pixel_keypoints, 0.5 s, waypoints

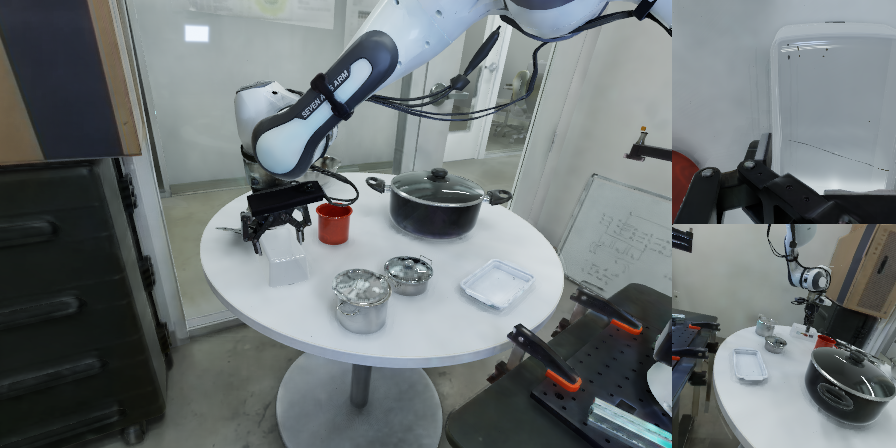R -123 55 779, 5 87 50, -92 23 -32, 82. Camera 449, 3 -89 -46

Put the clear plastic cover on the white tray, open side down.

R443459490469529489423543481
